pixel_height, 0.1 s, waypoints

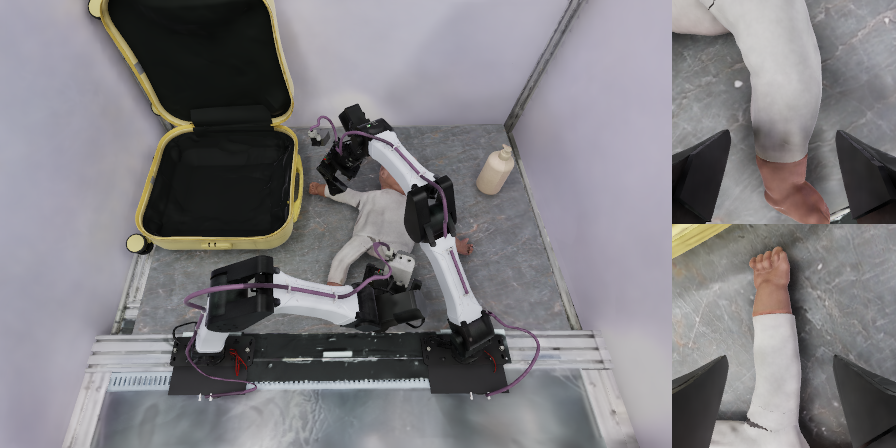R -9 867 653, -56 82 12, 38 13 92, 87. L 127 889 319, 32 63 71, 92 -4 -38, 82. Camera 937, -1 86 50, 100 1 0

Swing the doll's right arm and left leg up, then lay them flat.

R333183054503503500501 L390293039503500499501
